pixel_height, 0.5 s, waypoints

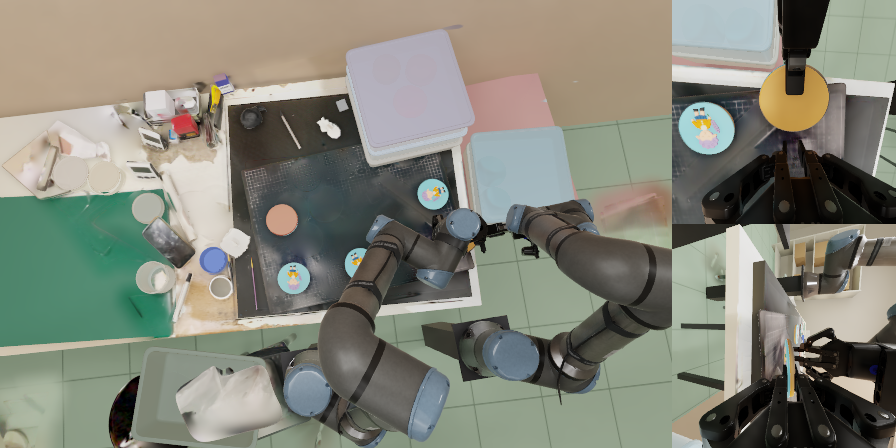R 376 1370 208, -95 28 -17, -27 -96 -7, 11. L 283 1382 192, 0 100 0, 18 0 -98, 21. Camera 1418, -1 98 17, 100 1 0

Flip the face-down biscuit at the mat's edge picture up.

R469235066520494492499 L424241037500499500501
